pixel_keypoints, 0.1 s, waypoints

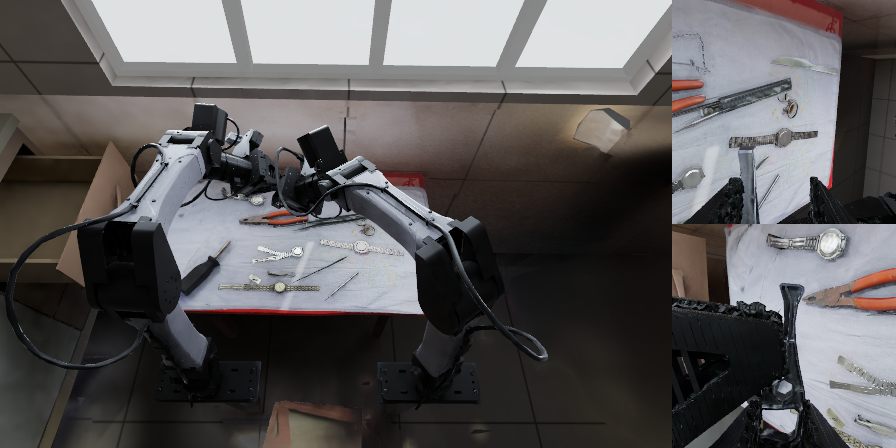R -121 -52 810, -68 14 72, 70 38 60, 22. L -128 -91 823, 67 15 72, 72 -35 -60, 34. Camera 856, 1 -51 -86

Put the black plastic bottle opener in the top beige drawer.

R480447500441461507448466491 L397422521452434517435451521
